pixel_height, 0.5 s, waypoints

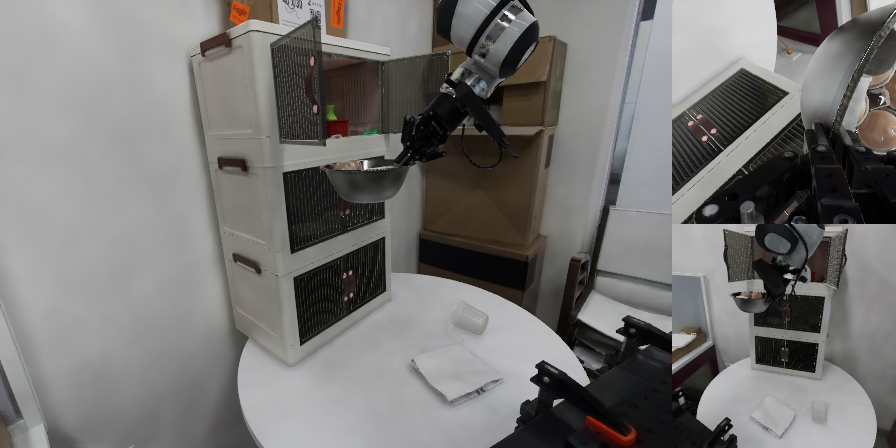R 135 87 704, -67 74 -6, -69 -66 -32, 9. Camera 612, -2 29 96, 100 5 0

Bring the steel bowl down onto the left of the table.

R390263324500444500491
